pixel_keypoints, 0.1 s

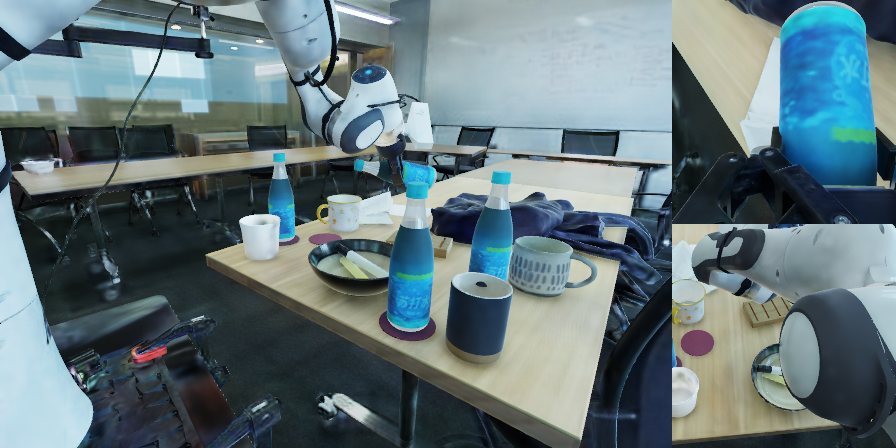R 180 -139 972, 34 47 81, -3 87 -49, 66. Camera 325, 0 -95 -30

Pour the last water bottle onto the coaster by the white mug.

R548393533556418522559438545
